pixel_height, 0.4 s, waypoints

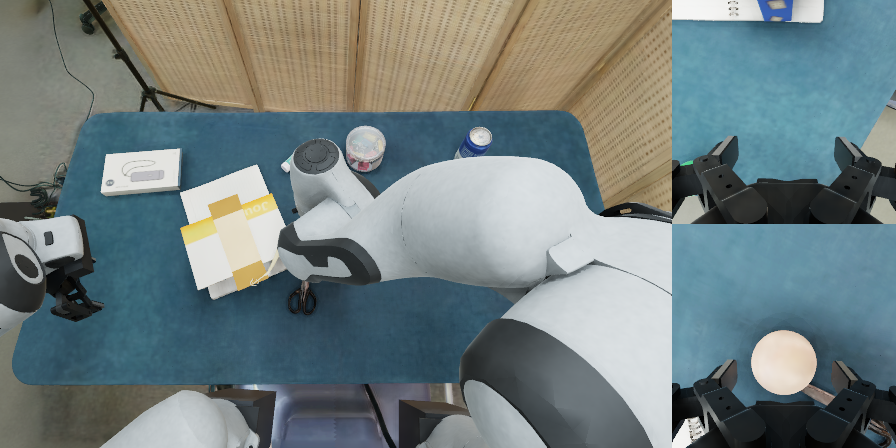R -31 788 290, -1 100 0, 40 0 -92, 85. L -440 657 140, 2 100 0, 40 -1 -92, 85. Camera 839, 1 93 37, 100 -1 0

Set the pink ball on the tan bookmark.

R321235034500500500496 L093284183500500500499
